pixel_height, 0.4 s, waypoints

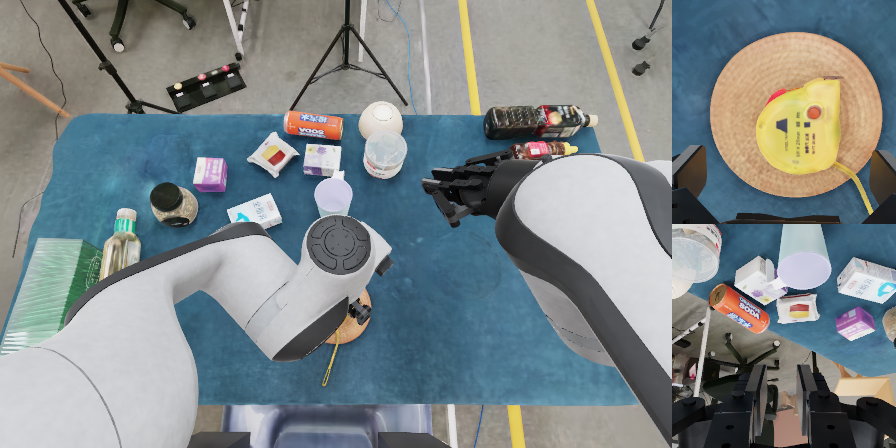R 147 470 256, -50 70 51, -72 -1 -70, 18. L 1 702 143, -1 100 4, 71 4 -70, 85. Camera 825, 0 93 38, 100 0 0

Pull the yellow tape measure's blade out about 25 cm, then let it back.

R439181355500500500501 L334299125496502499501
